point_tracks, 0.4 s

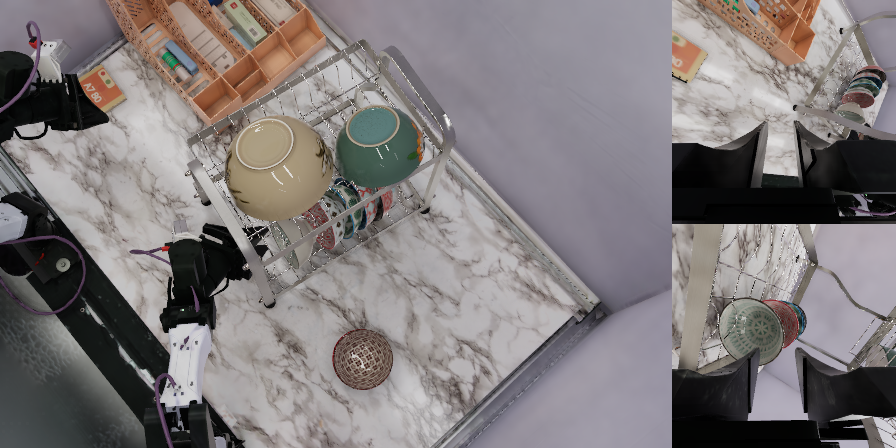R -150 31 1477, 42 -60 68, 7 -73 -68, 44. L -453 -207 1450, 60 -28 75, 79 14 -59, 35. Camera 1592, 0 -25 -97
0: (225.5, 280.9, 1.396)
1: (257.7, 251.8, 1.499)
2: (257.7, 228.1, 1.455)
10: (39.1, 126.1, 1.361)
11: (104.8, 115.0, 1.434)
12: (87.1, 113.5, 1.466)

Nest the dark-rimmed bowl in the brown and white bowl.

0: (229.9, 276.9, 1.401)
1: (263.5, 248.3, 1.503)
2: (263.2, 224.6, 1.458)
10: (39.1, 126.0, 1.361)
11: (105.0, 114.9, 1.434)
12: (87.0, 113.3, 1.466)
